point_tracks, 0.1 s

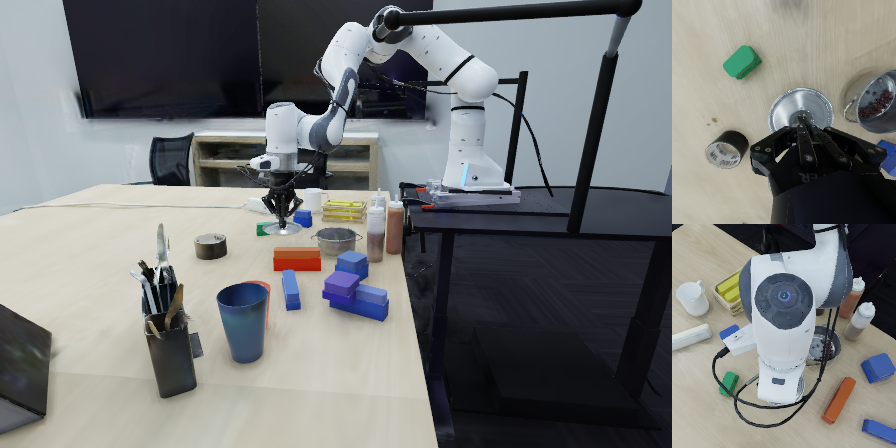R -161 0 1119, -3 95 31, 95 13 -30, 4. Camera 430, 0 -95 -31
0: (282.2, 185.0, 1.082)
1: (279.2, 223.4, 1.123)
2: (286.2, 224.5, 1.116)

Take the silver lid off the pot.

0: (280.7, 197.6, 1.090)
1: (279.4, 235.6, 1.131)
2: (285.4, 236.3, 1.125)
